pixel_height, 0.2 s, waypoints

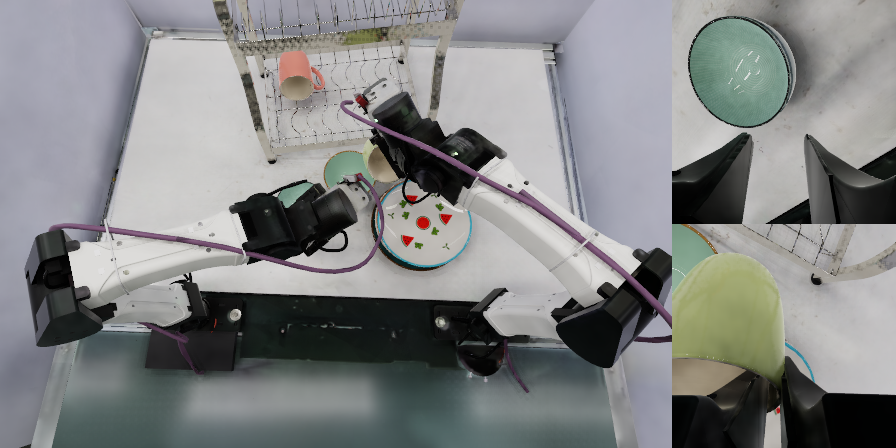R 126 622 338, -7 74 67, 83 -33 46, 9. L -58 688 215, 20 85 49, 63 27 -73, 41. Camera 827, 0 95 30, 100 0 0

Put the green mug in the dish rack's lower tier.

R406127210529497500491 L308229115499499513501
